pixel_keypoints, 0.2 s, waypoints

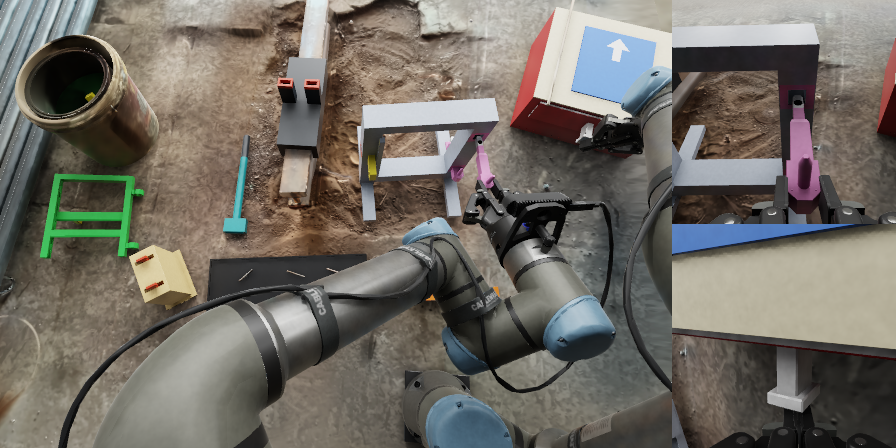R 572 -180 794, -40 9 91, 85 41 33, 4. L 281 -68 646, -2 -67 75, 100 -5 -2, 22. Camera 831, -4 -27 -96

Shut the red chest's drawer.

R813356500745378499753387501 L674501506655436505644437504
